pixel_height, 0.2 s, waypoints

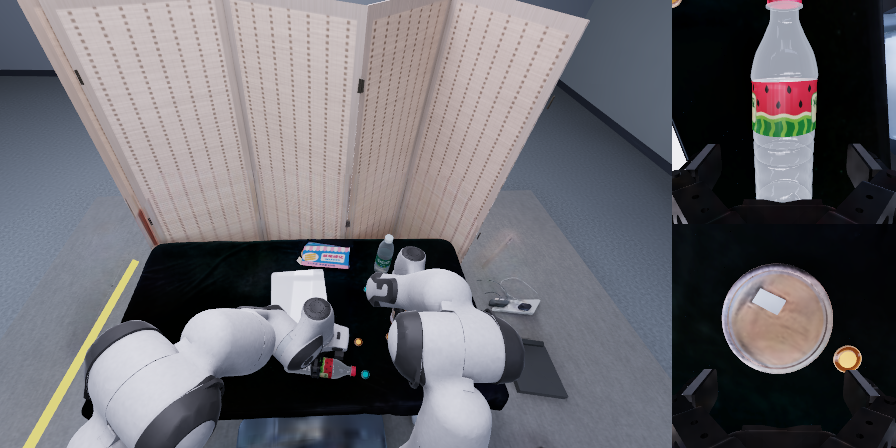R 258 1064 591, 1 100 0, -7 0 -100, 85. L -18 1048 399, 1 100 1, -11 1 -99, 85. Camera 1156, 3 72 69, 100 -4 0

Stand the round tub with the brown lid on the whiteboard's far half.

R396309085500499501500 L321360091499499500500
